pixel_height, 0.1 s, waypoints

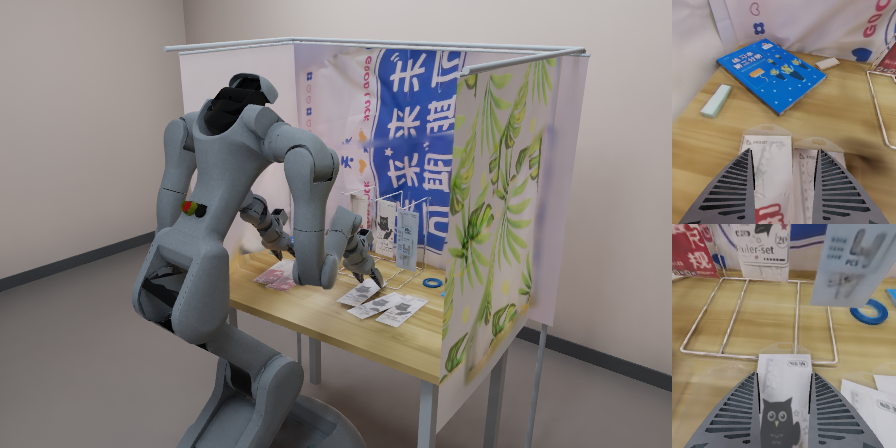R 121 889 1853, 32 79 52, 85 0 -52, 67. L -168 876 2029, 31 78 55, 91 -6 -42, 82. Camera 915, 0 34 94, 100 0 0

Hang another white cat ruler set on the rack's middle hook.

R373281027501501500496 L291258039500500500499
